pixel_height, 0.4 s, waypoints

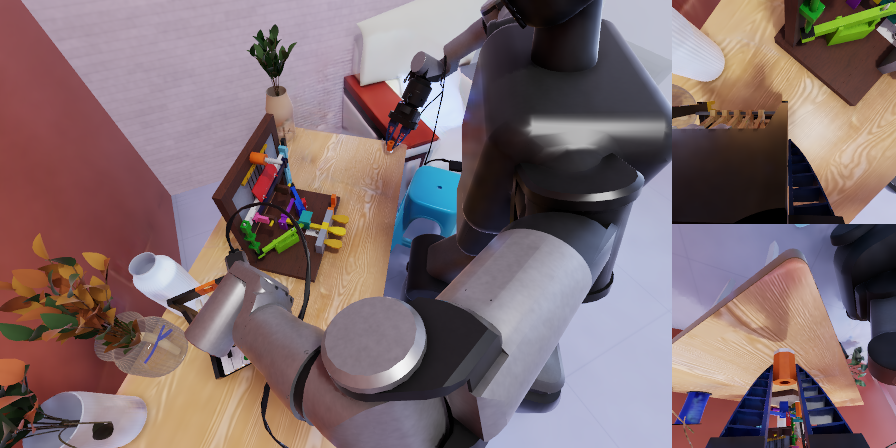R 212 740 889, -36 87 -35, 70 0 -72, 27. L -190 654 214, -14 94 31, 90 -1 44, 10. Camera 796, -1 83 56, 100 1 0

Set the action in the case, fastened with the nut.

R391144056500500500473 L297271188551484514490
